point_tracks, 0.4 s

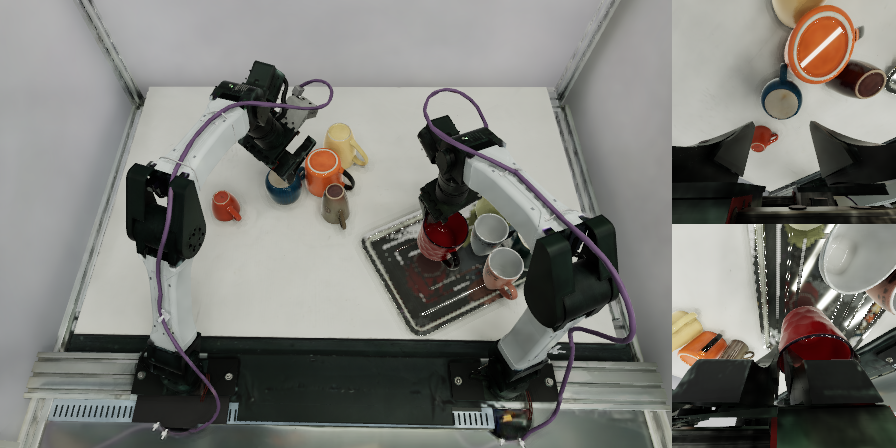R 195 -17 947, 14 29 95, 48 82 -32, 7. L -130 -128 1019, 26 23 94, 73 59 -34, 90. Camera 940, -2 -49 -87
0: (435.5, 194.8, 0.834)
1: (428.1, 210.2, 0.952)
2: (435.4, 221.1, 0.943)
10: (253.5, 144.3, 0.907)
11: (294.4, 179.7, 1.001)
12: (259.6, 152.2, 1.038)

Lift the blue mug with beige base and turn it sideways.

0: (437.7, 203.9, 0.835)
1: (435.6, 225.8, 0.947)
2: (441.4, 233.3, 0.938)
10: (254.8, 147.8, 0.920)
11: (294.1, 183.8, 1.014)
12: (258.8, 157.3, 1.052)
